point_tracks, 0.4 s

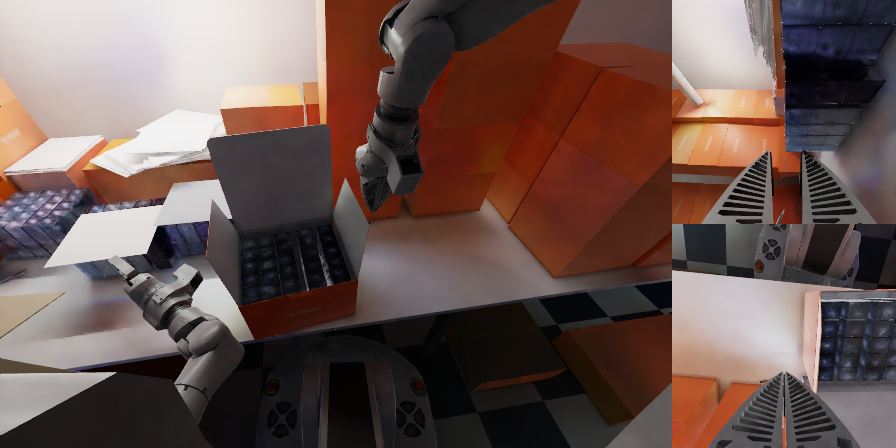R 84 -41 619, -5 55 83, -97 18 -18, 0. L -543 106 681, -84 -38 39, 1 71 70, 36. Base. Head 0 44. Camera 682, -1 -71 -70
0: (383.0, 167.7, 0.519)
1: (376.9, 205.2, 0.621)
2: (368.6, 206.6, 0.617)
10: (147.0, 288.7, 0.634)
11: (126.2, 272.6, 0.701)
12: (113.7, 259.2, 0.662)
base: (0.000, 0.000, 0.000)
head: (0.000, 0.773)

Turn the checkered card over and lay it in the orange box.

0: (382.9, 167.8, 0.519)
1: (376.9, 205.3, 0.621)
2: (368.6, 206.7, 0.617)
10: (137.1, 280.8, 0.648)
11: (116.2, 264.7, 0.711)
12: (105.7, 253.5, 0.678)
